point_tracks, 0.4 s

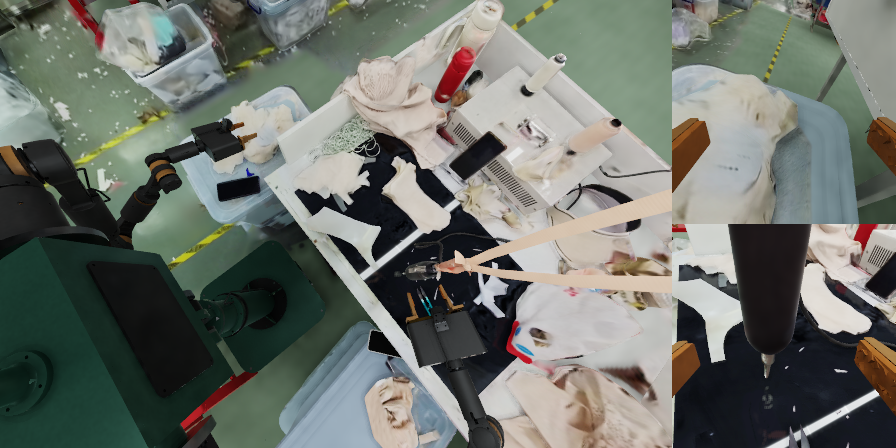R 224 176 617, -18 -80 57, 97 -25 -5, 72. L -296 -310 819, 73 -49 47, 68 61 -42, 72. Camera 1228, 0 -22 -98
0: (446.9, 346.6, 0.548)
1: (407.8, 298.9, 0.619)
2: (444.1, 290.1, 0.615)
10: (211.5, 142.4, 0.762)
11: (254.2, 136.6, 0.799)
12: (239.6, 124.2, 0.838)

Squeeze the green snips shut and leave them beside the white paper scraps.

0: (447.7, 345.0, 0.553)
1: (408.0, 298.9, 0.627)
2: (443.6, 289.4, 0.623)
10: (211.5, 142.3, 0.762)
11: (254.2, 136.6, 0.799)
12: (239.6, 124.2, 0.838)
